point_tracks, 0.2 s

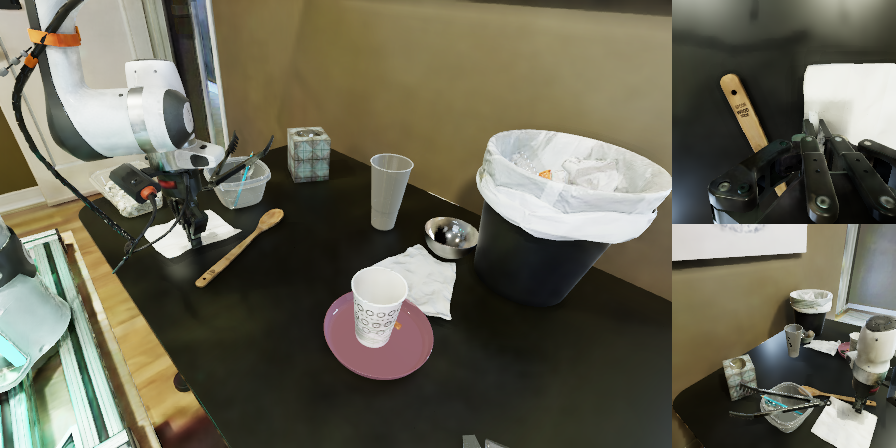R -298 36 744, 1 87 49, -70 -34 63, 9. Camera 501, 5 -83 -56
0: (182.1, 188.6, 0.686)
1: (197.8, 243.7, 0.735)
2: (191.7, 238.6, 0.753)

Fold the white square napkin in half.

0: (177.8, 172.4, 0.654)
1: (198.0, 231.7, 0.696)
2: (193.8, 229.4, 0.710)
